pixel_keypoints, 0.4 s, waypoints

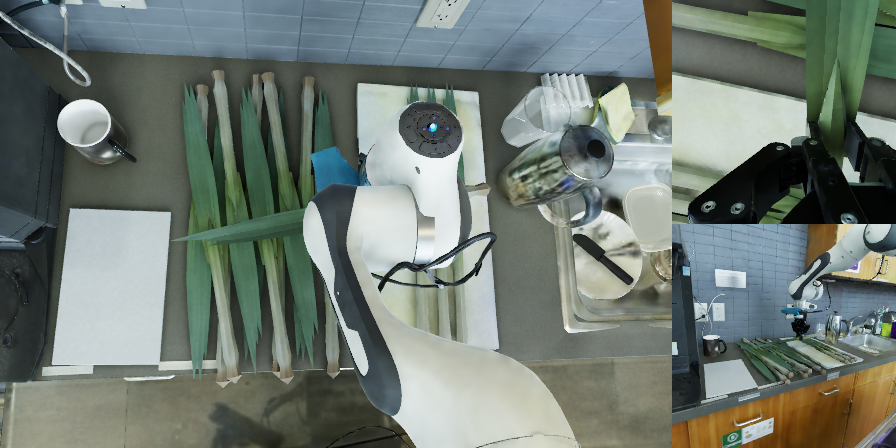R 53 -26 811, -13 22 97, -20 -96 19, 23. Camera 998, 14 -18 -97

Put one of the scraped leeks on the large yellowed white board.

R560465498540497502543481497
